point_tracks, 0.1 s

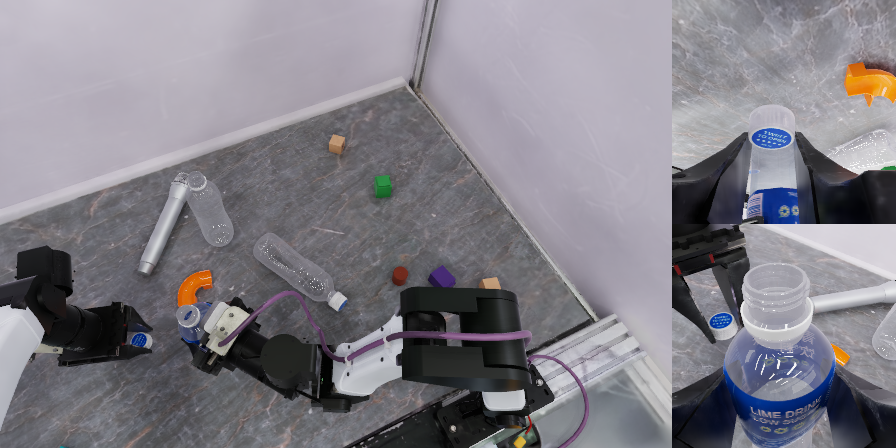R -215 155 720, -88 -42 23, 48 -80 35, 57. L -323 193 756, 12 41 90, -10 -90 42, 29. Camera 848, 0 -51 -86
0: (263.3, 360.0, 0.692)
1: (184.5, 344.7, 0.706)
2: (213.0, 301.6, 0.733)
10: (97.3, 325.5, 0.647)
11: (141.5, 325.8, 0.766)
12: (139.0, 355.9, 0.746)

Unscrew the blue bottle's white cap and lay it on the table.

0: (261.0, 359.1, 0.696)
1: (181.2, 343.8, 0.701)
2: (207.4, 304.4, 0.733)
10: (108.6, 332.8, 0.684)
11: (143.0, 340.3, 0.799)
12: (138.4, 365.7, 0.778)
